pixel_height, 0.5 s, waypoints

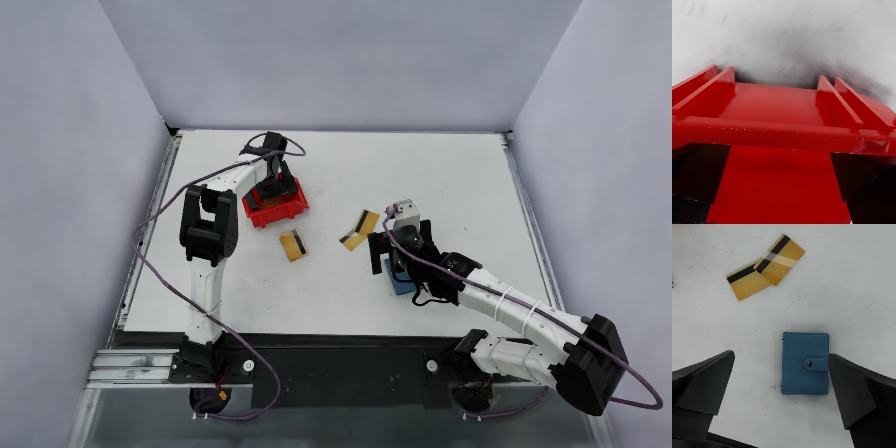R 141 815 412, -20 63 75, 96 -1 26, 95. L -192 927 635, -16 93 32, 89 0 45, 93. Camera 946, 0 86 51, 100 0 0

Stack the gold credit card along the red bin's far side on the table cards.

R394251132500500500500 L273203014500500501488
